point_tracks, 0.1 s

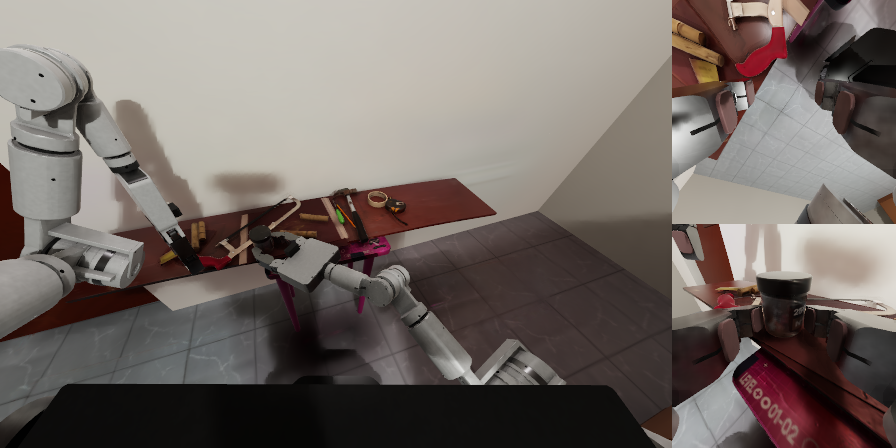R -249 73 773, -78 -20 59, 59 -55 60, 66. L -432 101 635, 1 77 64, 75 42 -52, 102. Base. Camera 633, 0 -71 -70
0: (288.0, 254.1, 0.703)
1: (256.0, 252.3, 0.748)
2: (275.0, 237.5, 0.799)
10: (166.5, 227.6, 0.557)
11: (196.3, 269.9, 0.603)
12: (179.7, 248.7, 0.666)
base: (0.000, 0.000, 0.000)

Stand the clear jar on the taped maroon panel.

0: (288.0, 254.3, 0.704)
1: (256.1, 252.5, 0.749)
2: (275.0, 237.7, 0.800)
